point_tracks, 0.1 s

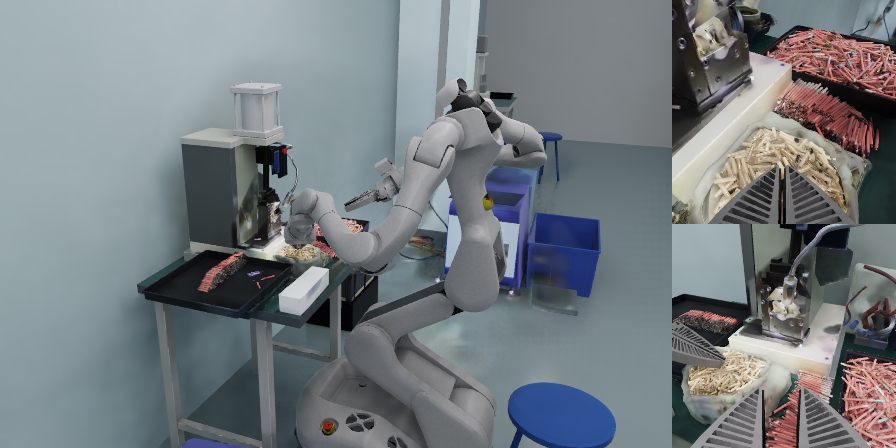R 46 -63 2106, -88 44 17, 0 -35 94, 30. L -129 74 2023, -10 35 93, 99 -5 12, 2. Camera 825, 0 -94 -34
0: (379.1, 191.4, 2.086)
1: (349.1, 208.7, 2.082)
2: (348.8, 204.2, 2.129)
10: (299.6, 233.9, 1.911)
11: (301.5, 245.3, 2.024)
12: (295.0, 245.7, 2.022)

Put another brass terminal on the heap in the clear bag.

0: (379.1, 191.5, 2.086)
1: (349.1, 208.8, 2.082)
2: (348.8, 204.3, 2.129)
10: (299.5, 233.6, 1.911)
11: (301.1, 244.9, 2.025)
12: (295.3, 245.2, 2.022)
